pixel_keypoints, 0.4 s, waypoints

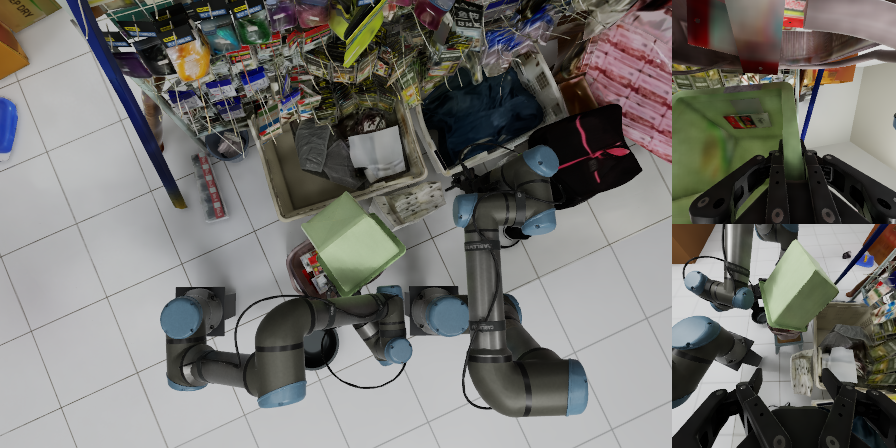R 324 -50 1413, -48 30 83, -39 -91 10, 88. L -17 155 1560, -59 -80 -5, -80 60 -8, 23. Camera 2106, 0 -9 -100

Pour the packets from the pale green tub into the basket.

R648450500 L518623503493578502498573501
